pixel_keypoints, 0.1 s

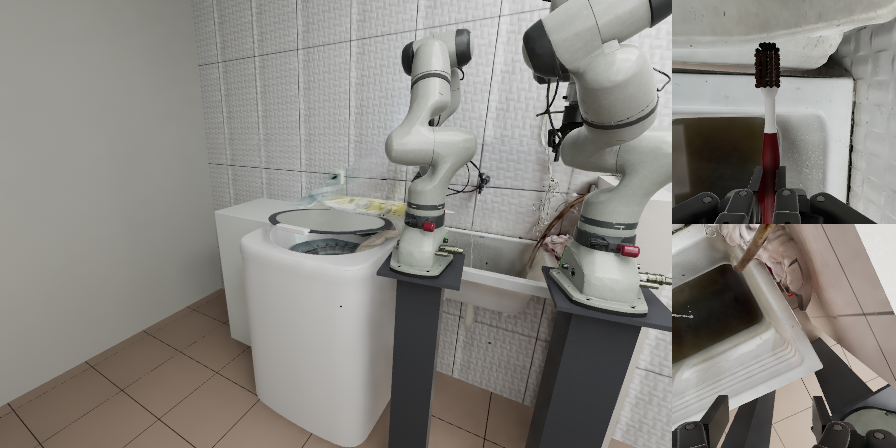R 751 -207 1008, 1 95 30, 54 25 -80, 64. L 465 -66 1439, 20 80 57, 49 -58 65, 12. Camera 513, -1 -95 -31

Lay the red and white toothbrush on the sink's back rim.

R739347500718403496744406504 L603450514604480513603483519
